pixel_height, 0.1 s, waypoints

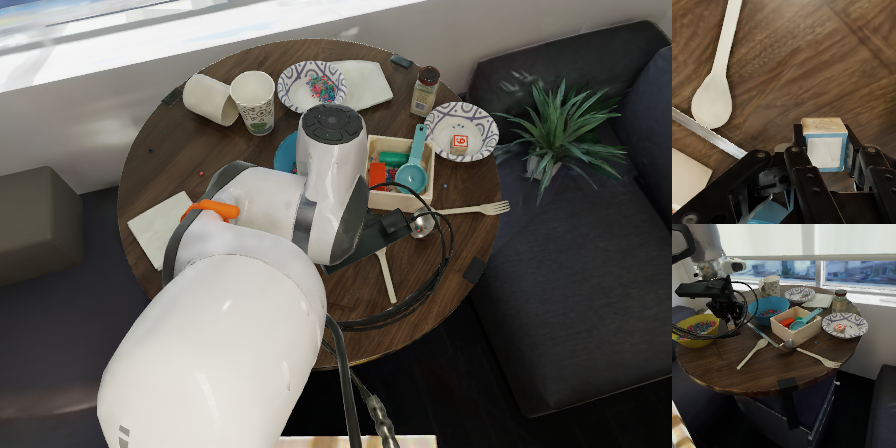R -10 784 353, -1 100 1, -88 -1 -48, 29. Camera 861, 0 89 45, 100 0 0

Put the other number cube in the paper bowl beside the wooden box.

R333245077499501499471
